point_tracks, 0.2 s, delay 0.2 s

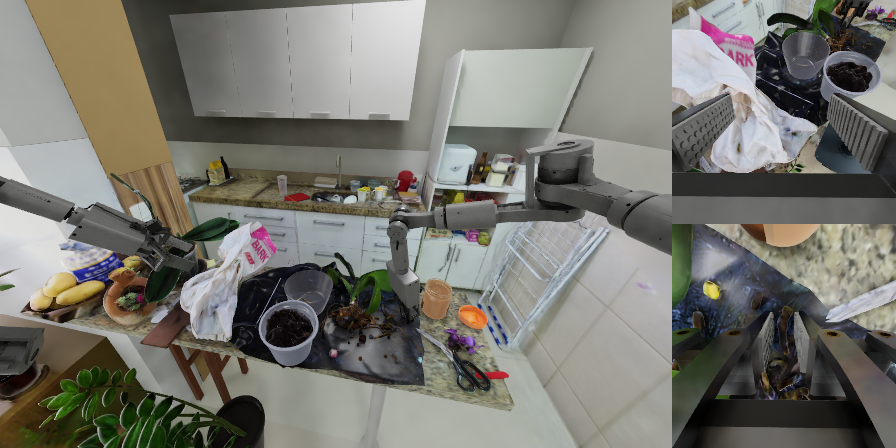R 217 280 700, 24 81 53, 33 45 -83, 19. L -354 79 556, 60 46 66, 51 41 -75, 79. Base. Camera 594, 1 -88 -47
0: (404.0, 289.5, 0.636)
1: (403.4, 310.6, 0.716)
2: (410.8, 320.4, 0.684)
10: (132.0, 235.9, 0.477)
11: (191.3, 268.0, 0.518)
12: (190.0, 246.8, 0.593)
base: (0.000, 0.000, 0.000)

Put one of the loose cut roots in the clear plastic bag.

0: (404.1, 289.6, 0.636)
1: (405.2, 313.0, 0.708)
2: (409.0, 318.1, 0.691)
10: (132.2, 235.9, 0.477)
11: (191.4, 268.2, 0.518)
12: (190.1, 246.6, 0.594)
